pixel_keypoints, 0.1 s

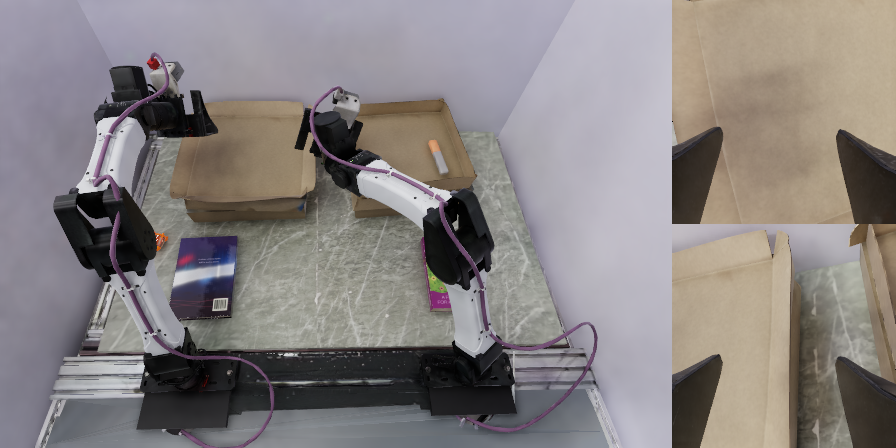R -38 -220 894, -16 -64 75, 94 14 32, 87. L -345 -240 883, 31 -33 89, 95 5 -31, 87. Camera 858, 2 -52 -86

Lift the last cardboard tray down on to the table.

R484407493456364492498381497 L325374528376367535338376528
